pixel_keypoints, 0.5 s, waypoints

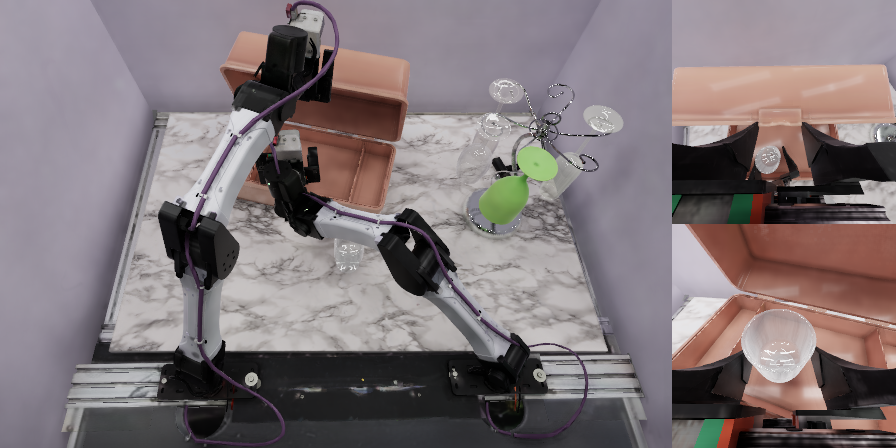R -114 -162 1047, -6 -80 60, 100 -7 1, 86. L -56 -305 896, 22 -59 78, 97 22 -11, 69. Camera 955, 2 -50 -87

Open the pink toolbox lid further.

R453454495430399492476396494 L456314500485286502462281498
